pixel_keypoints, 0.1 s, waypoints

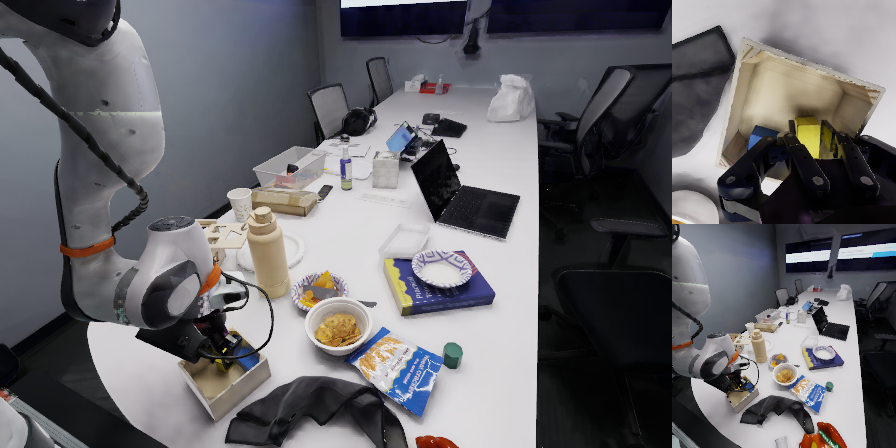R -247 292 705, 5 86 51, -91 -18 38, 36. Camera 645, -5 -85 -53

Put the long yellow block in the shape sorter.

R372644498398709500375695502
